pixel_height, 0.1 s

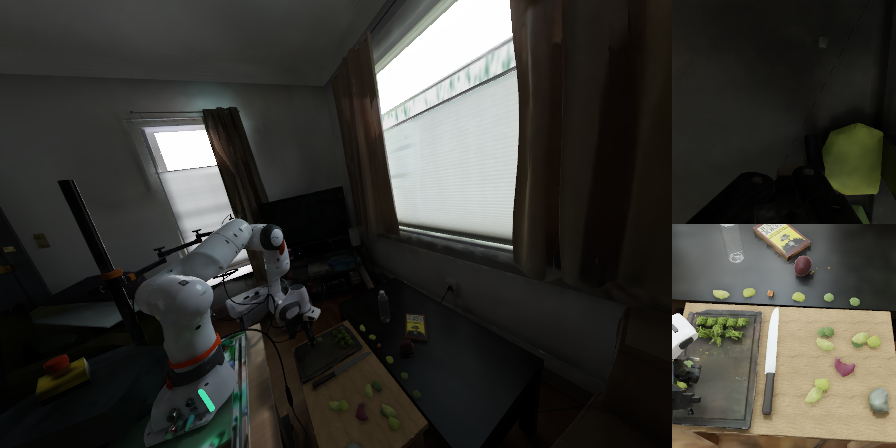R -290 827 862, 0 100 1, -44 -1 90, 31. Camera 885, -4 22 97, 98 18 0

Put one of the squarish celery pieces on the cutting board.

R311341059500500500474
